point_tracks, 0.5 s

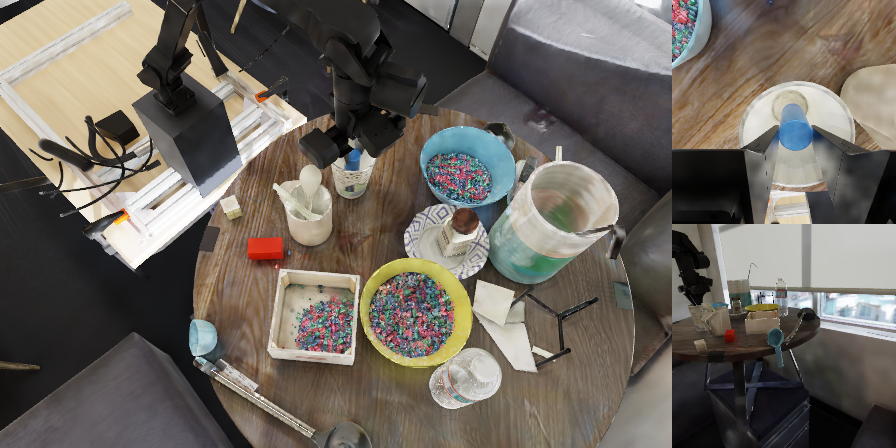R 30 -124 781, 4 50 86, -77 57 -30, 25. Camera 744, 1 -45 -89
0: (352.6, 102.8, 0.677)
1: (362.5, 146.7, 0.788)
2: (343.4, 159.9, 0.774)

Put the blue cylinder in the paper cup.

0: (352.6, 108.7, 0.688)
1: (365.0, 148.8, 0.801)
2: (339.7, 166.3, 0.783)
